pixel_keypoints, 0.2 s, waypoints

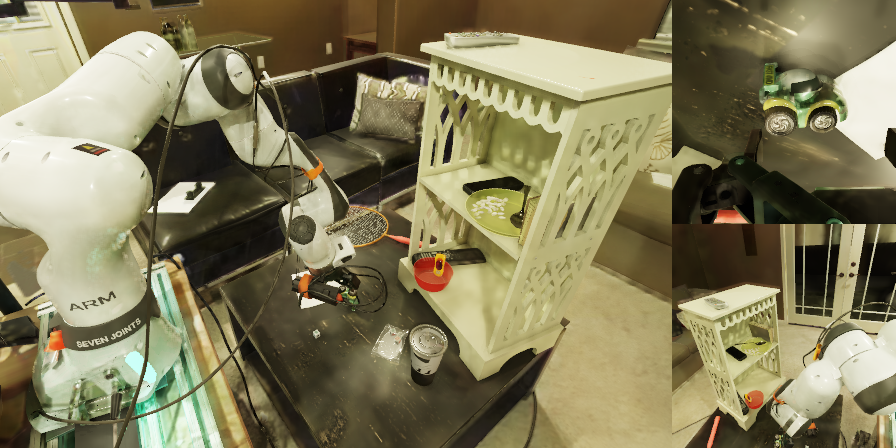R 12 187 1105, 27 51 82, -89 -20 42, 84. Camera 895, -4 -81 -58

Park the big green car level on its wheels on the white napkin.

R499573522524603521494589520
